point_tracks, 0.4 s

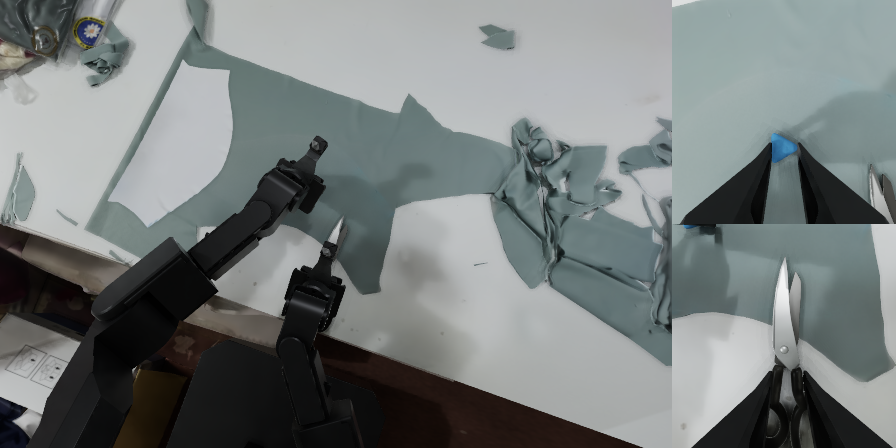R -27 107 1051, 14 -25 96, 94 33 -5, 34. L -57 -89 1078, 24 -20 95, 83 56 -9, 29. Camera 1070, 0 -16 -99
0: (311.3, 300.6, 0.936)
1: (309.6, 272.8, 1.053)
2: (335.1, 281.9, 1.050)
10: (289.5, 188.5, 0.964)
11: (317.9, 187.1, 1.076)
12: (298.5, 174.1, 1.080)

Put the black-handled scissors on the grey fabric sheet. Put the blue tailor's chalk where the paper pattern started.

0: (311.6, 300.5, 0.936)
1: (313.5, 274.1, 1.052)
2: (331.6, 280.5, 1.050)
10: (289.3, 188.4, 0.964)
11: (316.5, 186.2, 1.076)
12: (299.5, 174.9, 1.080)
